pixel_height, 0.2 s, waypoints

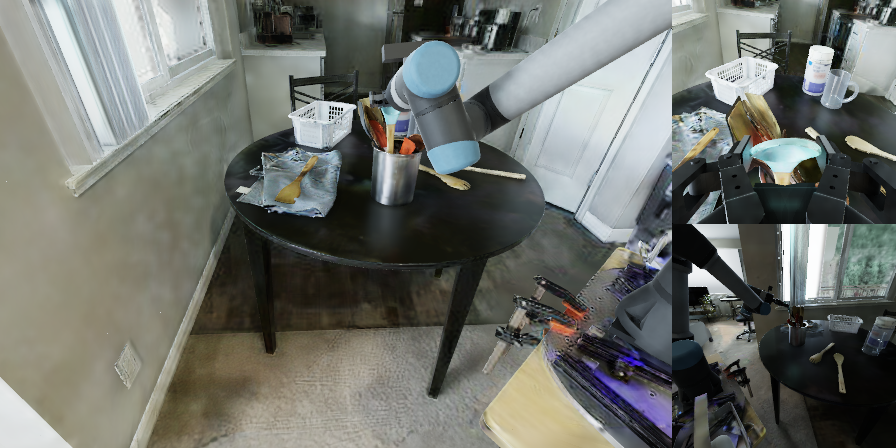R 138 193 780, -1 39 92, 99 -9 5, 55. Camera 486, 1 57 82, 100 -2 0

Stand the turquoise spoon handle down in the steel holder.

R395107283500500499460
